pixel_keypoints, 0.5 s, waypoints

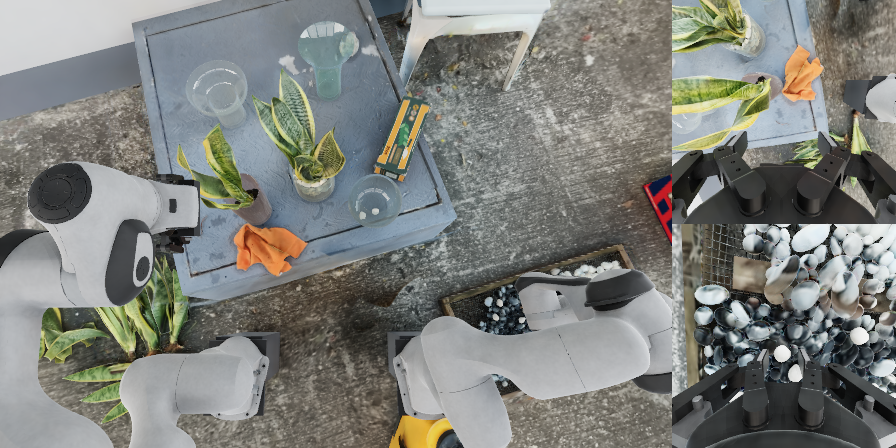R 696 318 1261, 2 26 97, 44 86 -24, 38. L -303 -16 707, 0 6 100, 2 100 -6, 85. Camera 1394, -2 -26 -97

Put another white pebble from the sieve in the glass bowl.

R710630501685618502697644500
